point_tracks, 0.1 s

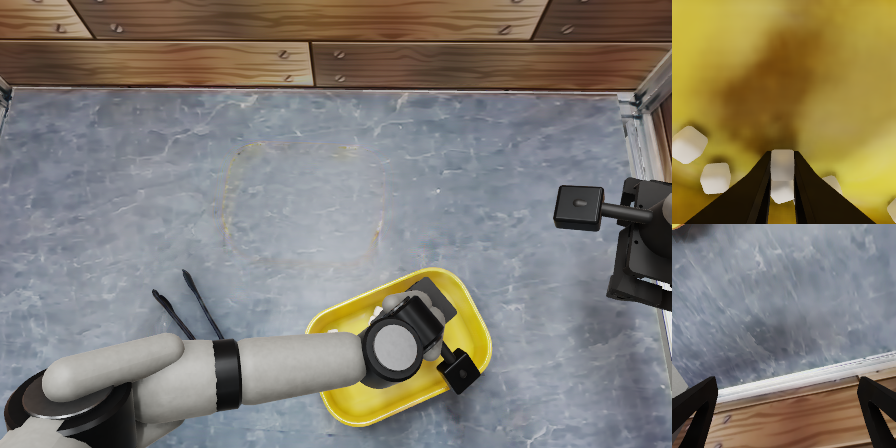R 332 39 580, 3 34 94, 31 -90 32, 89. L 101 147 748, -3 26 97, -78 60 -19, 14. Camera 777, -3 -33 -94
0: (687.3, 221.5, 0.468)
1: (616.3, 302.1, 0.563)
2: (628.2, 215.5, 0.598)
10: (418.7, 316.0, 0.633)
11: (394.7, 329.6, 0.745)
12: (411.6, 315.3, 0.752)

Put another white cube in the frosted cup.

0: (687.2, 221.3, 0.468)
1: (616.4, 302.0, 0.563)
2: (628.1, 215.4, 0.598)
10: (418.6, 315.9, 0.633)
11: (396.4, 328.2, 0.746)
12: (409.9, 316.8, 0.751)
